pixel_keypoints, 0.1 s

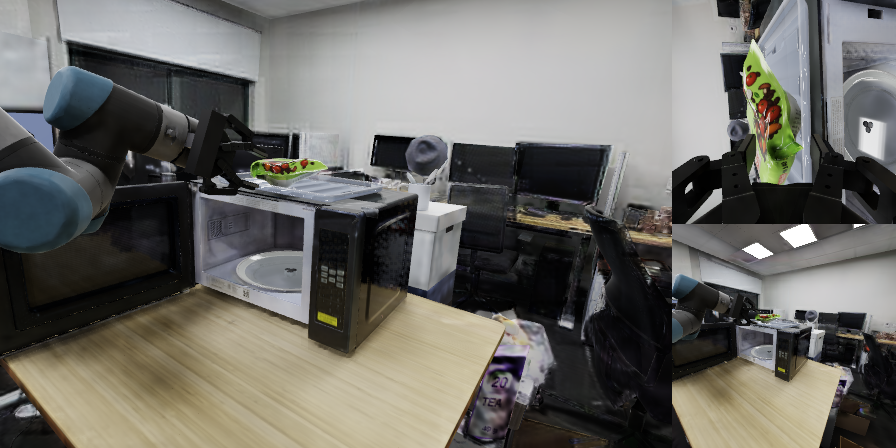R -149 -100 661, 58 17 80, -27 96 -1, 49. Camera 375, 6 -97 -24

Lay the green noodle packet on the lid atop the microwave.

R349382471417384475404447476
